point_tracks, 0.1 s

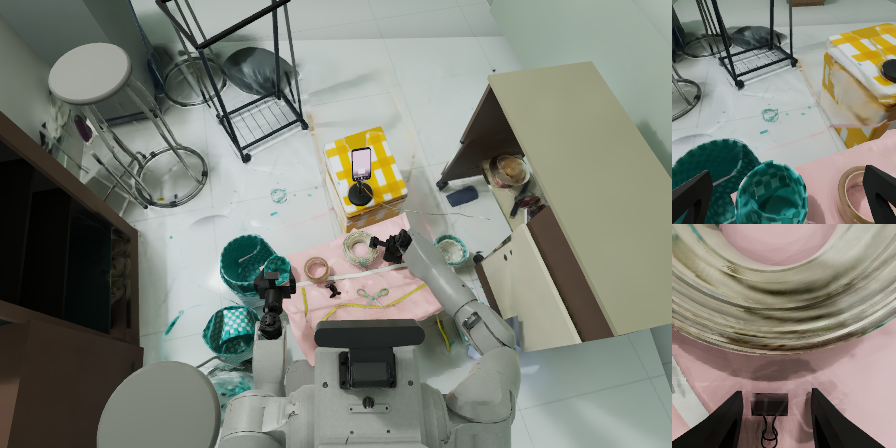R 212 128 1578, -22 34 91, 24 -89 39, 42. L -202 162 1316, -2 -71 70, 100 -1 3, 89. Camera 1511, -1 -41 -91
0: (398.5, 246.9, 1.468)
1: (386.3, 262.2, 1.566)
2: (389.1, 248.3, 1.590)
10: (273.7, 301.2, 1.232)
11: (292.8, 271.2, 1.318)
12: (260.8, 271.5, 1.314)

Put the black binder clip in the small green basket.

0: (398.7, 246.9, 1.468)
1: (386.4, 262.0, 1.566)
2: (389.1, 248.9, 1.589)
10: (273.7, 301.2, 1.232)
11: (292.7, 271.2, 1.318)
12: (260.9, 271.5, 1.314)
